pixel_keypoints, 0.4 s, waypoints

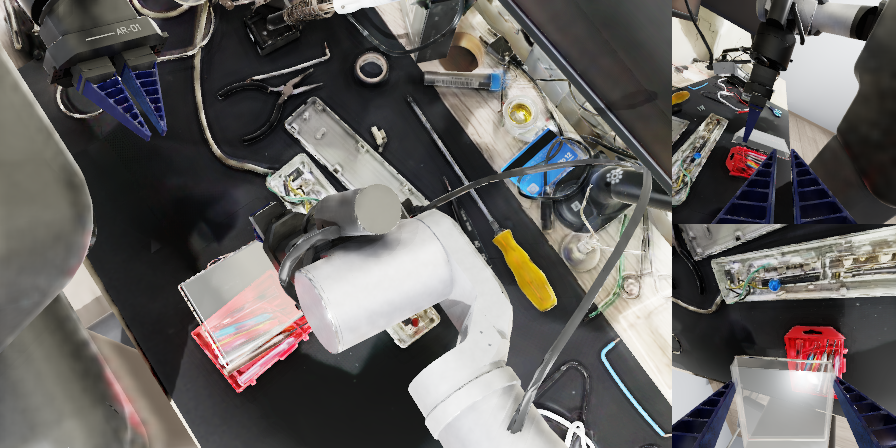R -52 53 853, -27 0 96, 52 84 14, 93. L -178 -94 776, 57 80 -21, -71 35 -61, 16. Camera 951, 0 -25 -97

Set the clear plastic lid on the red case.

R443577520424562534466639505 L256218500300364498336347502
